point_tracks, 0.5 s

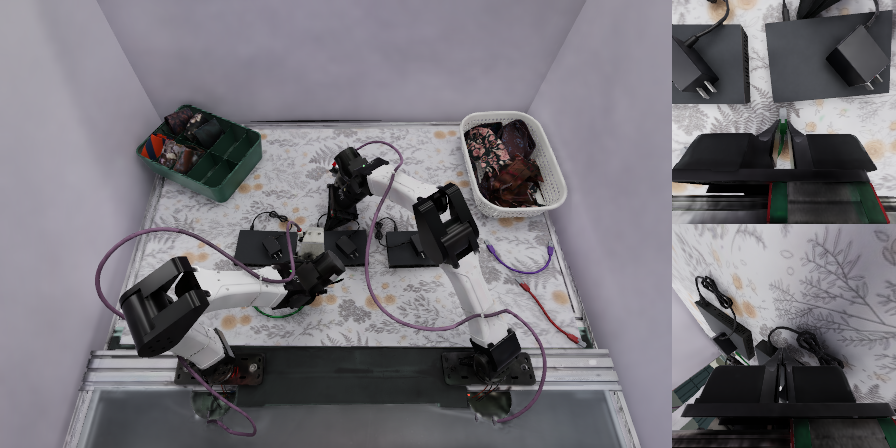R -23 6 1091, -55 42 72, 83 18 52, 0. L -60 138 1007, 5 -19 98, 100 3 -4, 12. Camera 950, -2 -52 -85
0: (352.8, 206.2, 1.004)
1: (324.5, 225.4, 1.086)
2: (330.7, 226.7, 1.096)
10: (306.8, 295.9, 0.889)
11: (318.6, 278.5, 1.006)
12: (306.2, 278.1, 1.007)

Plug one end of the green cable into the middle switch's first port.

0: (352.7, 206.2, 1.004)
1: (324.4, 225.4, 1.085)
2: (330.6, 226.7, 1.096)
10: (308.5, 292.6, 0.888)
11: (317.2, 273.4, 1.004)
12: (309.3, 273.2, 1.005)
